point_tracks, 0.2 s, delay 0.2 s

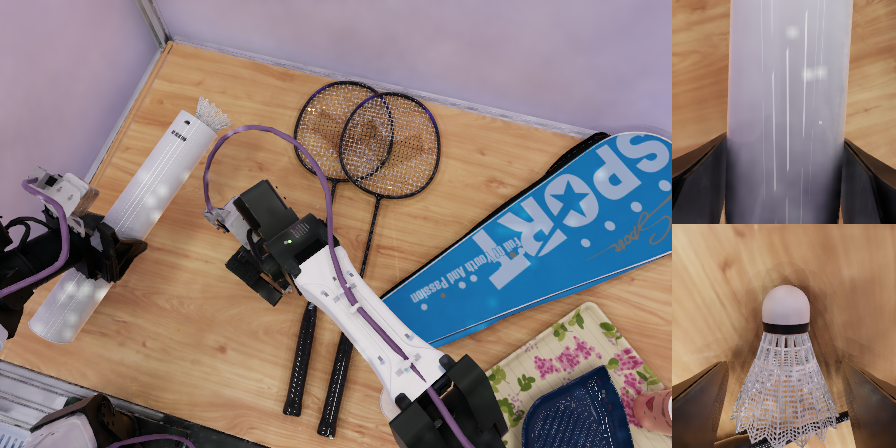R -90 81 745, -33 14 93, 58 -75 32, 74. L -333 14 675, 49 -47 74, 83 50 -23, 64. Camera 745, 0 -37 -93
0: (302.1, 267.7, 0.633)
1: (266.9, 292.6, 0.730)
2: (300.7, 249.8, 0.760)
10: (49.0, 275.2, 0.587)
11: (143.4, 246.6, 0.666)
12: (104.8, 219.3, 0.685)

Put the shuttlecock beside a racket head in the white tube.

0: (302.6, 268.3, 0.631)
1: (268.4, 290.9, 0.729)
2: (299.6, 251.3, 0.757)
10: (49.0, 275.2, 0.587)
11: (141.8, 245.5, 0.667)
12: (106.3, 220.3, 0.684)
